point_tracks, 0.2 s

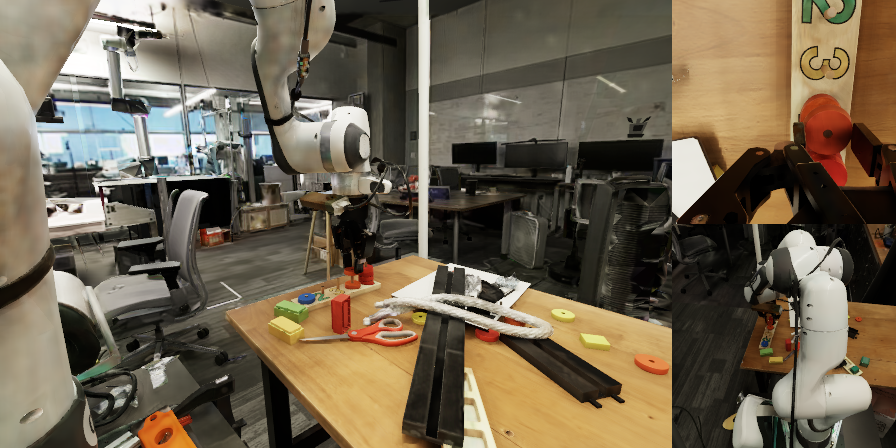R 39 98 768, 2 98 20, -57 -15 81, 36. Camera 319, -3 -98 -21
0: (352.3, 215.2, 0.745)
1: (360.3, 269.4, 0.746)
2: (345.7, 263.3, 0.791)

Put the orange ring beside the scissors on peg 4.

0: (352.2, 219.4, 0.747)
1: (355.8, 271.2, 0.764)
2: (350.6, 268.9, 0.780)
